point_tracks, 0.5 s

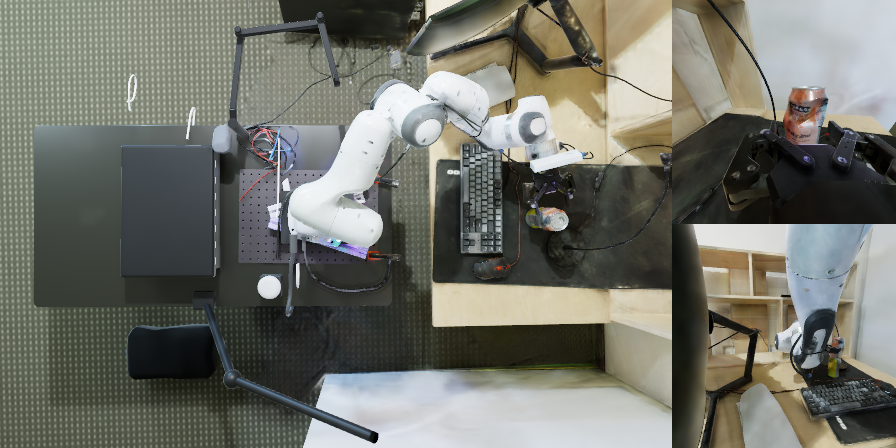R 645 -35 1763, 25 95 17, -97 24 7, 88. Camera 1945, 0 0 -100
0: (545.9, 173.1, 1.742)
1: (571.6, 207.9, 1.760)
2: (535.5, 216.7, 1.767)

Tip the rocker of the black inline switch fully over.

0: (565.9, 150.2, 1.690)
1: (584.8, 181.7, 1.751)
2: (546.4, 186.1, 1.776)
